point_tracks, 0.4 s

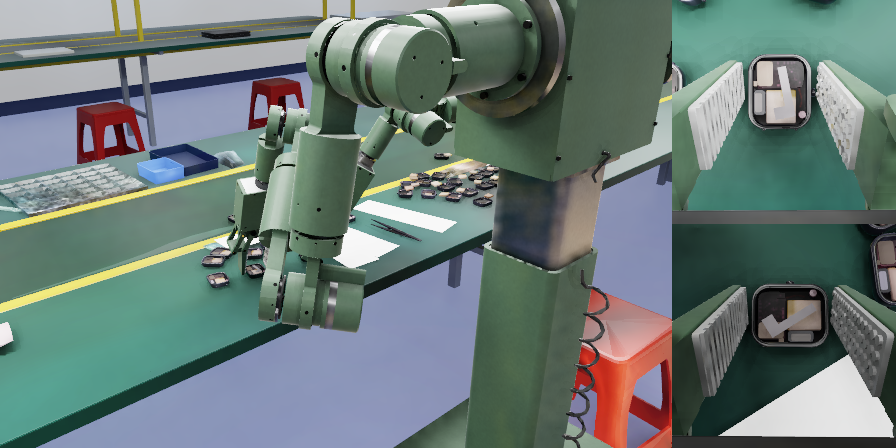R -56 52 1312, -51 80 30, -7 -39 92, 49. L -158 77 1247, -18 69 70, 90 -18 40, 43. Camera 584, 0 -92 -39
0: (339.0, 201.6, 1.276)
1: (309.5, 256.5, 1.281)
2: (308.4, 242.2, 1.344)
10: (260.6, 220.9, 1.163)
11: (269.9, 260.2, 1.260)
12: (239.3, 266.7, 1.235)

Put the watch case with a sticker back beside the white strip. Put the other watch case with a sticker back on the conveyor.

0: (339.0, 201.6, 1.276)
1: (309.5, 255.7, 1.284)
2: (308.5, 242.8, 1.341)
10: (260.5, 220.9, 1.163)
11: (268.0, 260.6, 1.258)
12: (241.1, 266.2, 1.236)
